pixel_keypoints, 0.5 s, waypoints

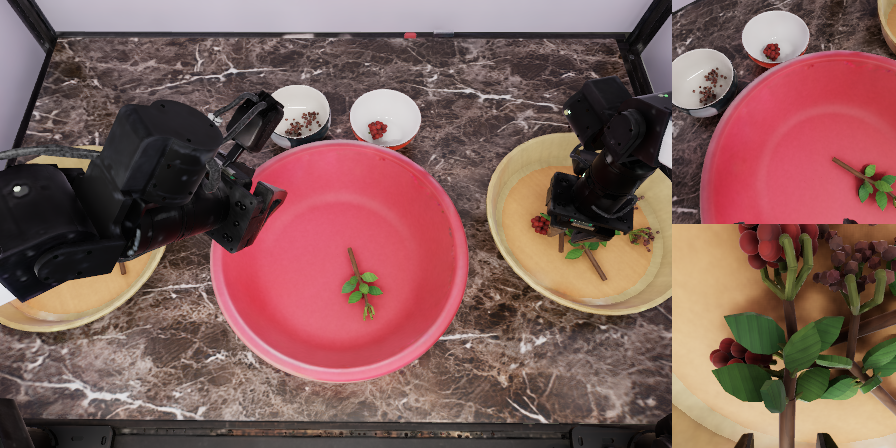R 332 11 708, 0 48 88, 95 26 -15, 31. L -84 -42 549, 46 -22 86, 78 56 -28, 46. Camera 706, -1 -44 -90

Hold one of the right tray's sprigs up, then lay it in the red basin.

R767450502710513499743527500 L348474500450470499404419501
